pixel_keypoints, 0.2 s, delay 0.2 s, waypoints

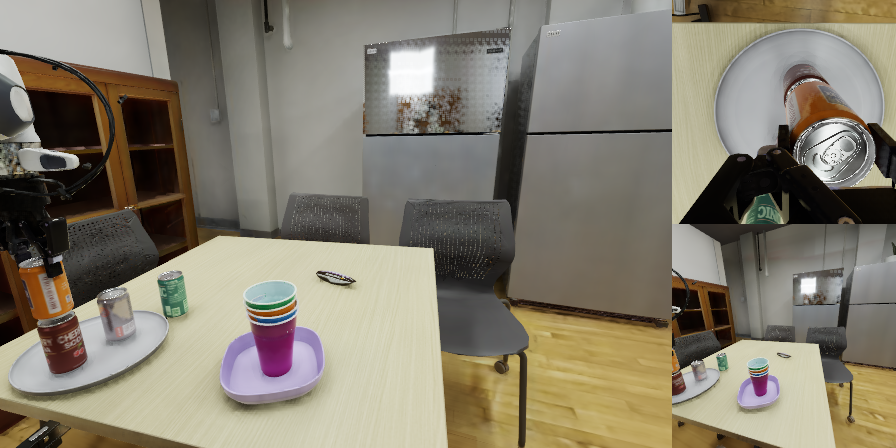R -516 81 573, 3 96 27, -97 -4 23, 59. Camera 420, -3 -96 -26

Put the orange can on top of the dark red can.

R191476507217577513200574497
